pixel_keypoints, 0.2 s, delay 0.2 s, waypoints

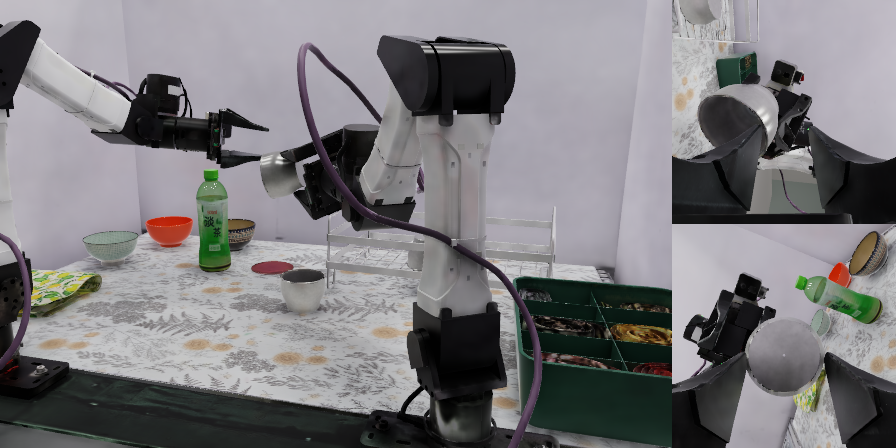R -66 -87 964, -41 -32 85, 26 86 44, 70. L -128 -138 985, 98 7 17, 11 -97 -23, 44. Camera 374, 0 -97 -23

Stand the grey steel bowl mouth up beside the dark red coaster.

R482443493457378497461418482 L349365490419332491421392491
